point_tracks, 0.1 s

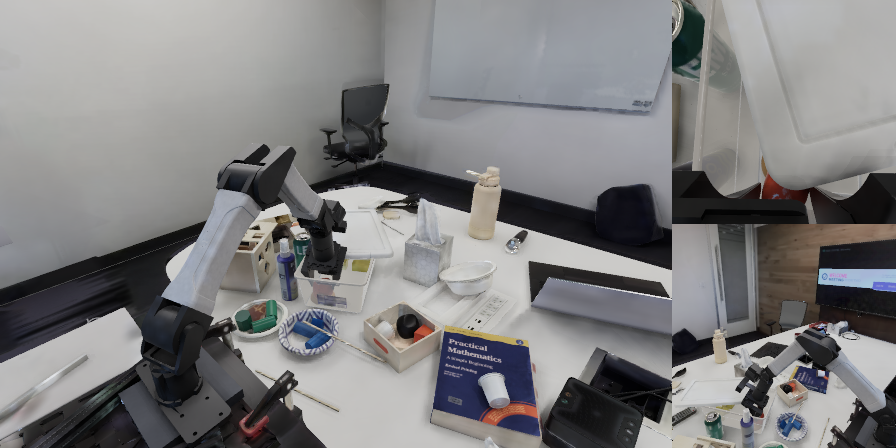R -37 170 1019, 5 64 77, 98 13 -18, 58. Camera 663, -4 -90 -44
0: (318.8, 260.6, 0.927)
1: (309.2, 282.4, 1.026)
2: (336.3, 286.8, 1.012)

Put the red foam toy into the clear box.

0: (319.4, 239.5, 0.903)
1: (313.6, 262.0, 1.008)
2: (341.6, 265.2, 0.989)
